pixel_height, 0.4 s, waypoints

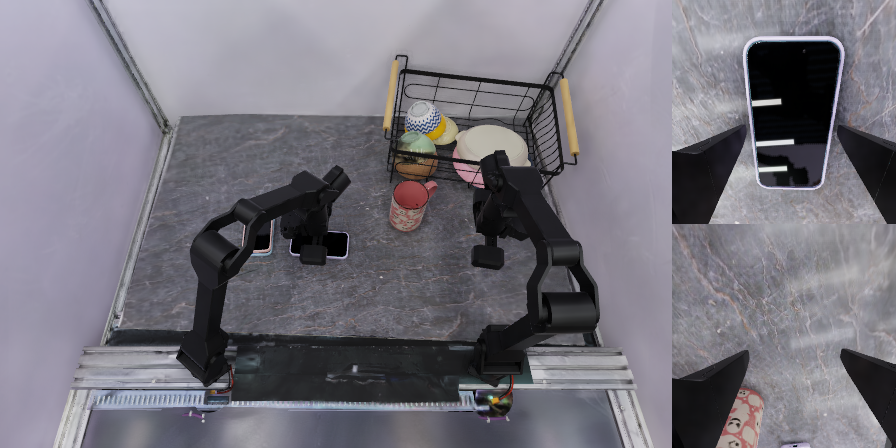R 311 842 425, 1 100 1, -19 1 -98, 86. L -66 927 475, 1 100 1, 9 -1 100, 86. Camera 949, -2 87 49, 100 2 0

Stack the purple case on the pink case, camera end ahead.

R478242108500500500501 L319242017500500500499
